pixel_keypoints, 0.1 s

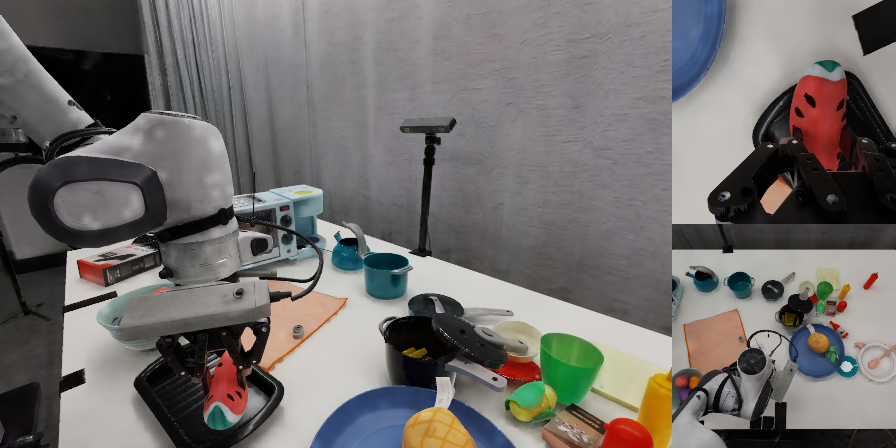R -149 217 442, 4 96 27, -98 9 -17, 40. Camera 408, -5 -96 -29

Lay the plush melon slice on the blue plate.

R421617384437747389421750407
